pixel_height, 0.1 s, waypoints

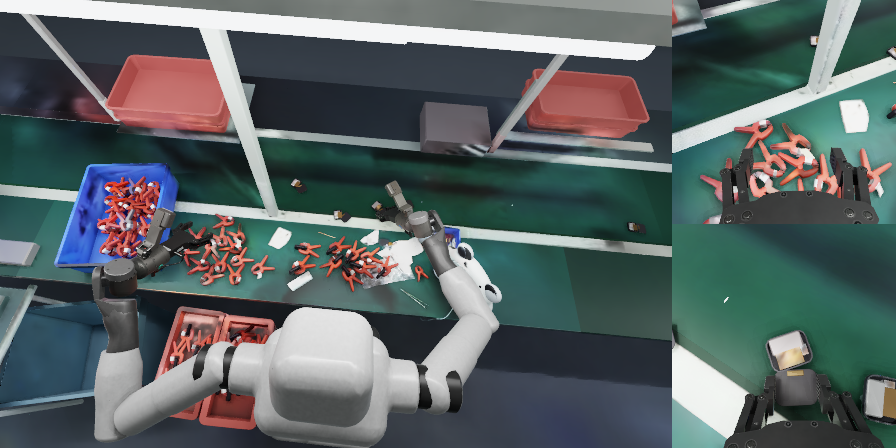R 206 1113 543, -31 77 56, 88 0 47, 38. L -406 912 376, 39 58 72, 88 -1 -47, 72. Camera 1130, 2 92 40, 100 -2 0

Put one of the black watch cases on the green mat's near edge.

R385209058500501500490
